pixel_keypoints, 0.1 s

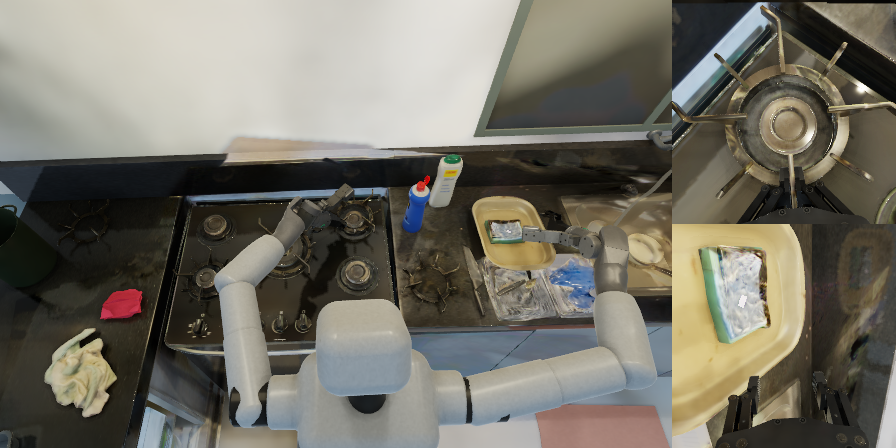R 643 1 1273, -7 -23 97, -2 -97 -23, 51. L 25 -6 1457, 46 7 88, 69 59 -41, 4. Camera 1229, -2 -55 -83

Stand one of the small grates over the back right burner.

R730515500705519501707482499 L491499512508505512506501509
